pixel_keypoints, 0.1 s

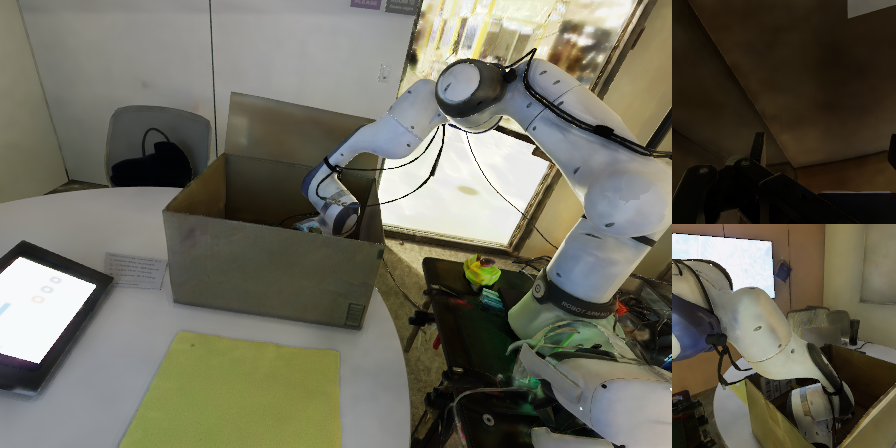R -217 92 760, -74 30 -60, -3 -91 -42, 86. Camera 628, 15 -84 -52

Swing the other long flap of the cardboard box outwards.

R444539519404588520398534529
